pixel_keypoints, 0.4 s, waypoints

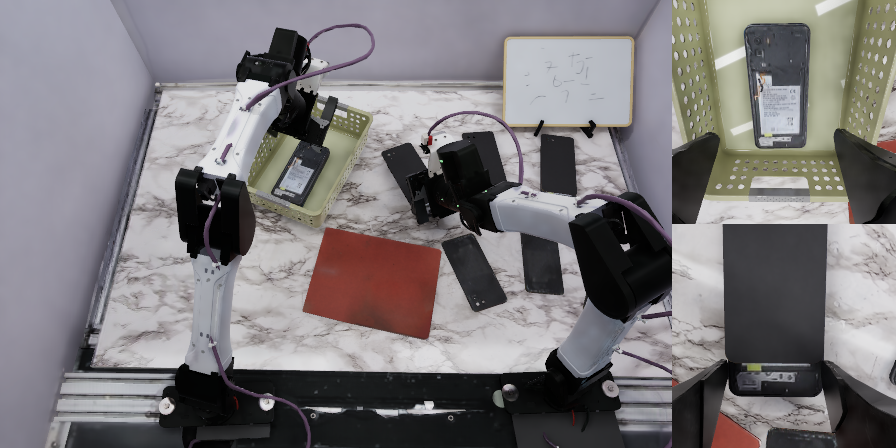R 199 -50 1036, -26 -21 94, 92 -36 17, 76. L -80 -180 1016, 19 8 98, 92 33 -21, 92. Camera 940, -2 -49 -87

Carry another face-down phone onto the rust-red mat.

R616489466573479474610463468 L448348495491384495439360496
